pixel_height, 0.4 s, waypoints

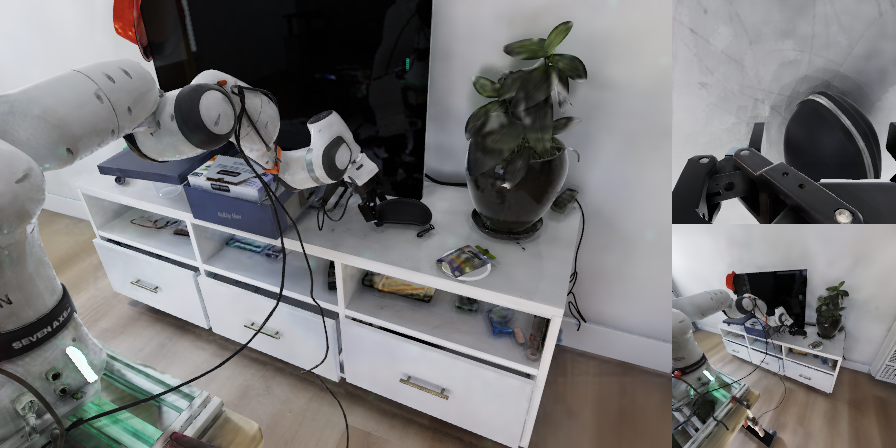R 85 675 1099, 43 90 12, 23 -23 95, 87. Camera 700, -4 54 84, 100 7 0

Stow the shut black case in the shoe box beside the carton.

R383213027501499502488
